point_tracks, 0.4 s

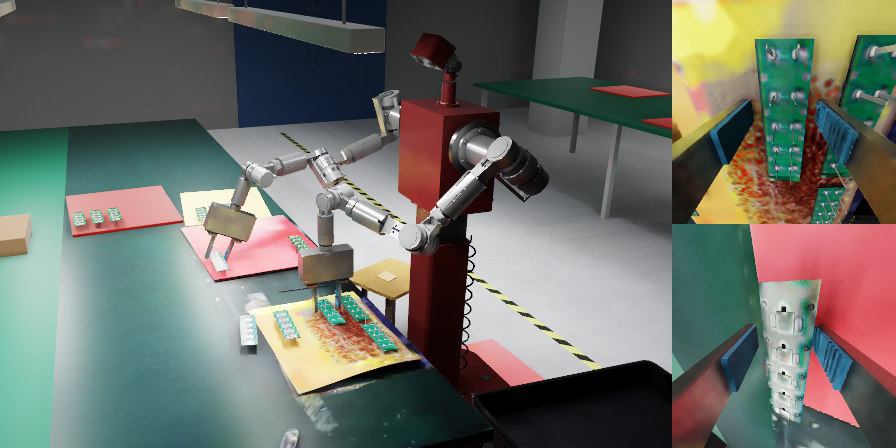R -379 104 2115, -38 91 17, 86 27 43, 50. L -26 222 1834, 1 94 35, 94 -12 32, 58. Camera 860, 0 -94 -34
0: (229.8, 222.3, 2.094)
1: (206.1, 254.0, 2.100)
2: (226.8, 259.5, 2.130)
10: (326.0, 264.6, 1.792)
11: (339.8, 302.3, 1.846)
12: (313.2, 306.9, 1.822)

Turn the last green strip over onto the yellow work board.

0: (230.0, 223.3, 2.095)
1: (207.3, 255.1, 2.102)
2: (225.7, 260.2, 2.129)
10: (326.0, 264.6, 1.792)
11: (339.7, 302.3, 1.846)
12: (313.3, 306.9, 1.822)
